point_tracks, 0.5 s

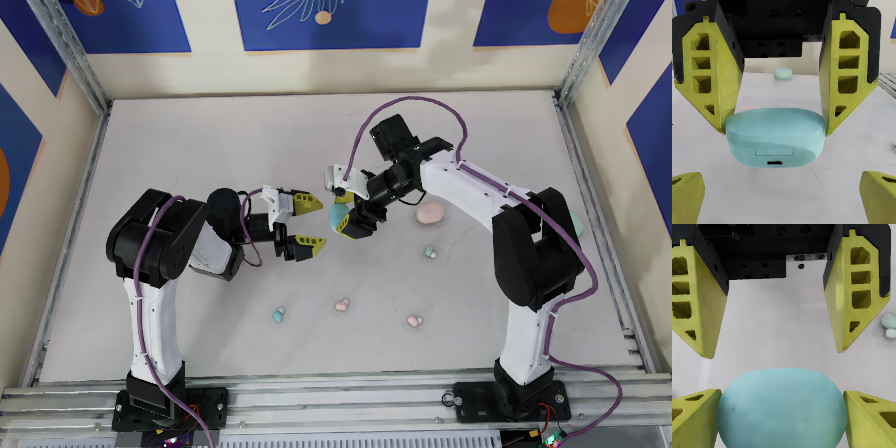R 9 -17 978, -70 41 58, -4 -84 55, 60. L -31 0 988, 100 -7 5, 9 84 -54, 75. Camera 959, -2 -51 -86
0: (387.9, 187.2, 0.908)
1: (341.7, 232.8, 0.956)
2: (339.8, 198.8, 1.000)
10: (258.5, 228.1, 0.982)
11: (321.6, 244.9, 0.963)
12: (318.3, 204.0, 1.014)

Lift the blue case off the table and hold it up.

0: (387.9, 187.2, 0.908)
1: (341.7, 231.8, 0.957)
2: (339.9, 199.7, 0.999)
10: (272.3, 227.4, 0.992)
11: (335.3, 243.4, 0.973)
12: (331.0, 203.4, 1.024)
